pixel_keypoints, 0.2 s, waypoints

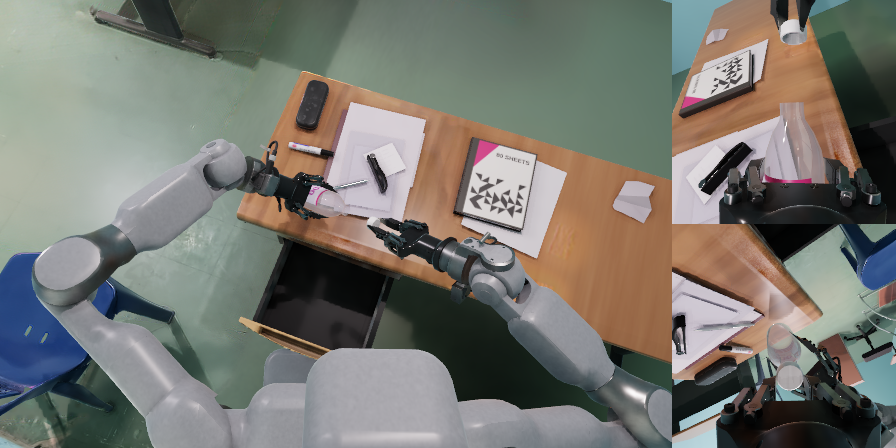R 88 0 1087, -70 -34 63, -70 51 -50, 29. L -12 -47 1191, 75 25 61, -38 92 7, 61. Camera 1233, 1 -33 -95

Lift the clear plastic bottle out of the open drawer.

R583530500543497493536503507 L456450497493483497499460500
